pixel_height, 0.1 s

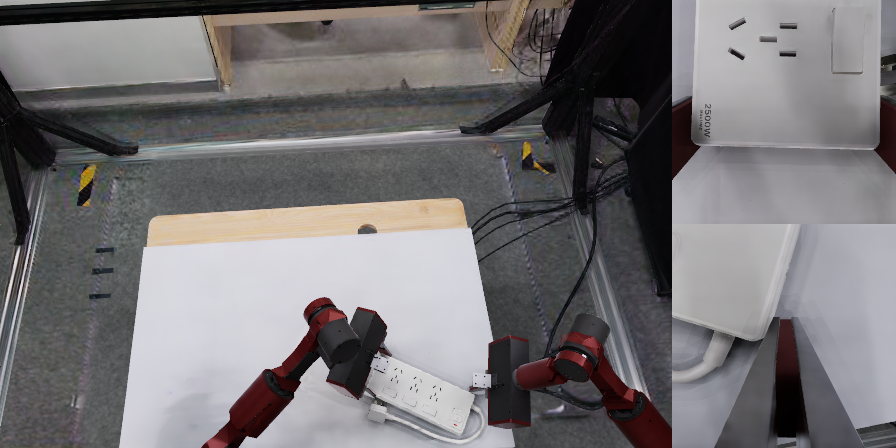R 284 1181 219, -34 94 5, 13 0 99, 0. L 76 1180 255, 39 91 -16, -39 1 -92, 86. Camera 1203, -1 89 46, 100 1 0

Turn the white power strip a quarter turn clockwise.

R470393022500503500500 L372363024501513502496
